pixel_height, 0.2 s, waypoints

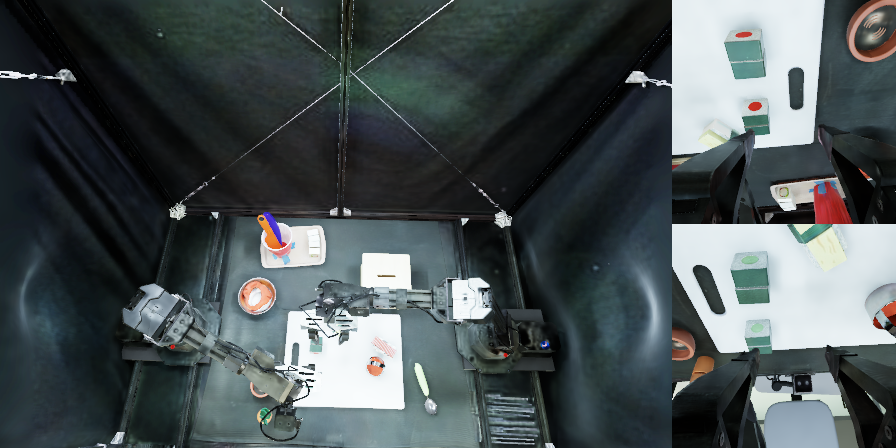R -11 1087 187, -2 95 -31, 100 0 -5, 53. L -97 1087 113, 1 97 24, -100 0 7, 52. Camera 1221, 1 89 46, 100 -1 0

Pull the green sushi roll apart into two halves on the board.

R329340138500501501501 L296369139499501500501
